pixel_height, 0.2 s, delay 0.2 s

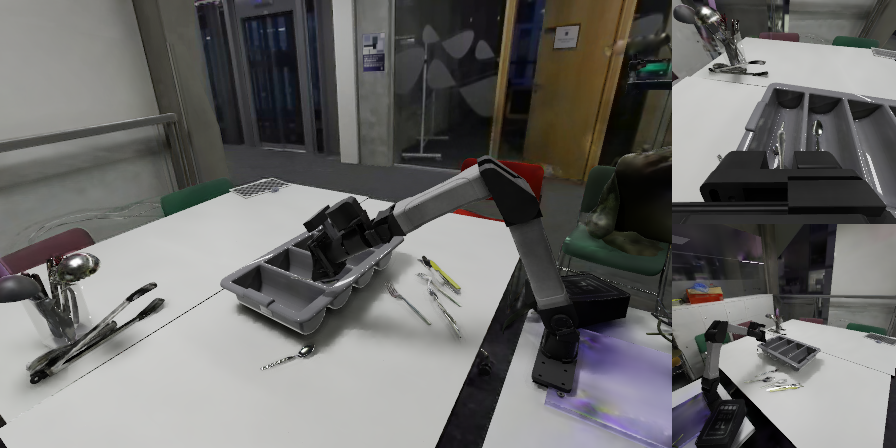R -75 495 782, -76 54 37, 42 -2 91, 5. Camera 646, -2 41 91, 100 5 0

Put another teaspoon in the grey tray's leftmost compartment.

R295274148500515503495
